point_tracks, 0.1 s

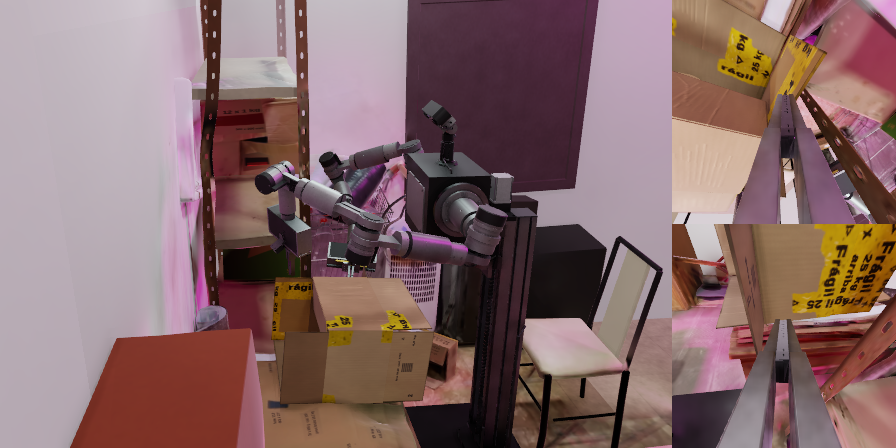R 42 196 1950, -8 66 -75, -99 -11 1, 0. L -122 130 1721, 2 86 51, -56 -42 72, 0. Camera 1033, 0 -94 -34
0: (351.7, 259.8, 2.040)
1: (352.7, 286.9, 1.950)
2: (346.3, 286.2, 1.950)
10: (289.5, 234.4, 1.659)
11: (290.1, 269.4, 1.728)
12: (293.8, 272.8, 1.714)

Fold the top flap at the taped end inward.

0: (351.7, 259.8, 2.040)
1: (352.7, 286.9, 1.949)
2: (346.4, 286.2, 1.950)
10: (289.1, 233.1, 1.663)
11: (289.4, 268.0, 1.732)
12: (293.0, 271.4, 1.718)
